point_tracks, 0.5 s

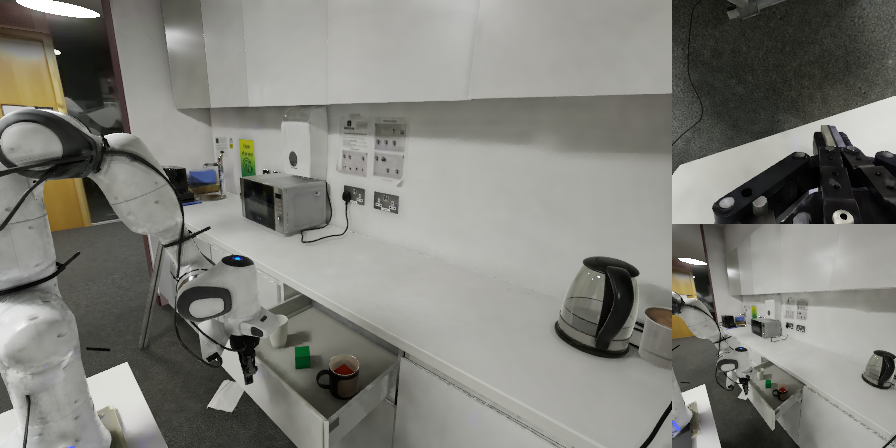R -227 405 856, -1 95 32, -45 -29 85, 0. Camera 578, 1 -95 -30
0: (245.2, 340.8, 0.818)
1: (249.7, 381.9, 0.848)
2: (248.0, 376.6, 0.865)

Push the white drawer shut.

0: (258.7, 338.5, 0.853)
1: (267.5, 376.6, 0.887)
2: (265.2, 371.9, 0.903)
